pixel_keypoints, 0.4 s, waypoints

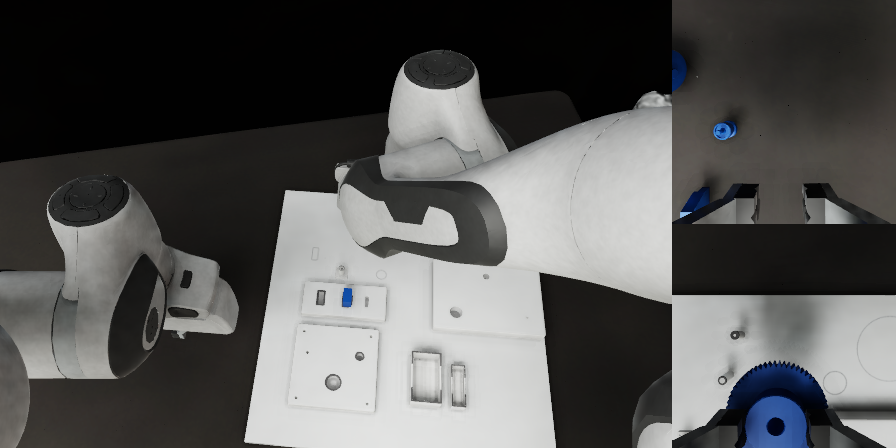R 102 -4 817, 0 53 85, 100 6 -4, 32. L -221 134 757, -1 56 83, 100 7 -4, 24. Camera 765, 0 -53 -85

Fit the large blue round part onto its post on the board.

R546416532534491527548493528 L232613464286675471252671472
